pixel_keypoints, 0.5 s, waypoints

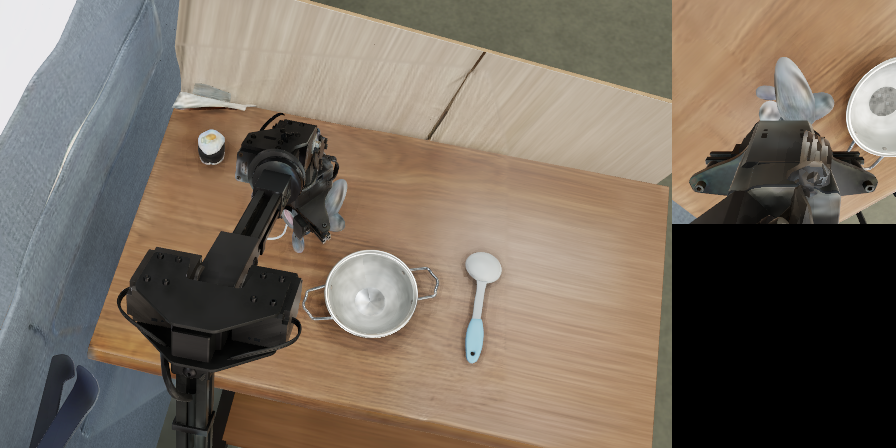R -41 -7 914, -2 43 90, 61 72 -33, 26. Camera 883, 0 -42 -91

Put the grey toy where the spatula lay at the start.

R400426515398487512422522516
